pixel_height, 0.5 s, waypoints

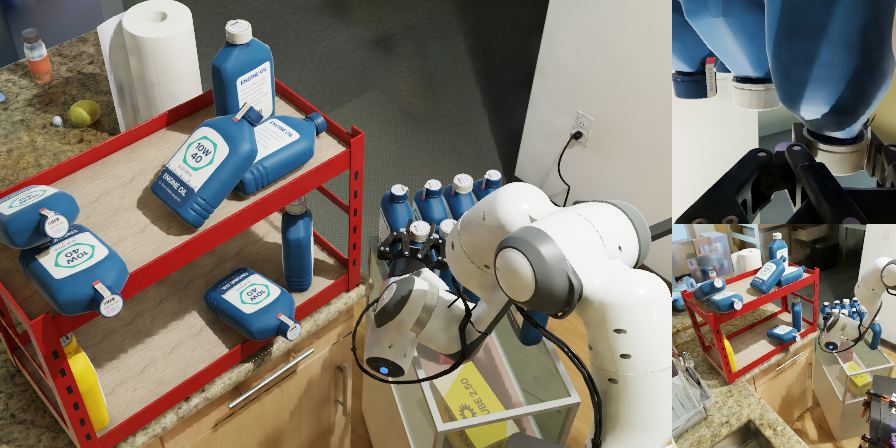R 166 1216 1168, 24 2 97, -97 1 24, 41. Camera 1315, 0 72 70, 100 0 0

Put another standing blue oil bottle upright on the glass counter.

R418233073502500500460
